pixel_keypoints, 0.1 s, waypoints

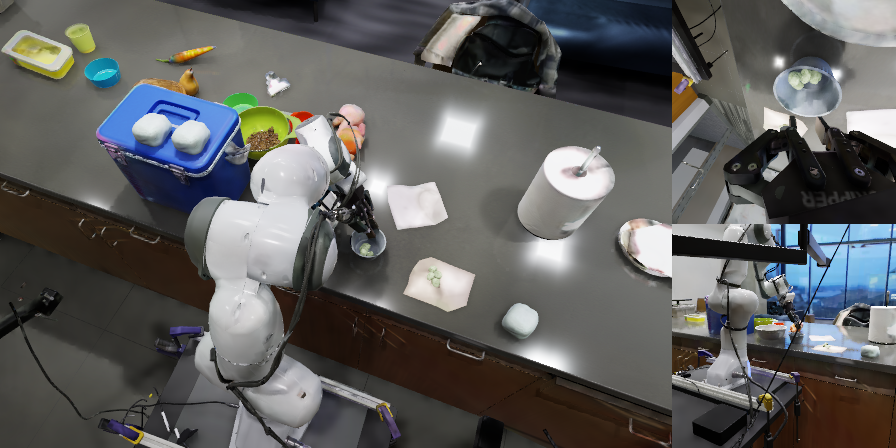R 96 16 1206, 46 73 50, 26 -65 71, 33. Camera 1141, 0 -52 -86

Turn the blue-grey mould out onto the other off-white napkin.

R537431539536500517554490509
